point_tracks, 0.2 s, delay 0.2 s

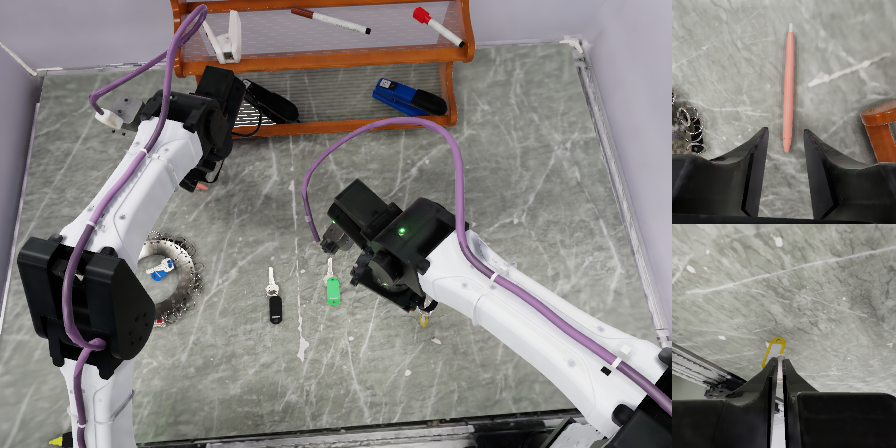R 107 107 654, 0 30 95, 51 -82 26, 7. L -271 -94 750, -67 1 74, 33 -89 31, 36. Camera 748, -1 -31 -95
0: (422.0, 280.4, 0.539)
1: (402.4, 302.2, 0.650)
2: (410.6, 287.0, 0.657)
10: (211.7, 161.4, 0.660)
11: (187.5, 156.3, 0.758)
12: (173.4, 183.7, 0.741)

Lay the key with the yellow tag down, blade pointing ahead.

0: (413.6, 259.0, 0.560)
1: (394.7, 278.7, 0.674)
2: (407.1, 276.2, 0.675)
10: (211.7, 161.4, 0.661)
11: (187.5, 156.3, 0.759)
12: (173.4, 183.7, 0.741)
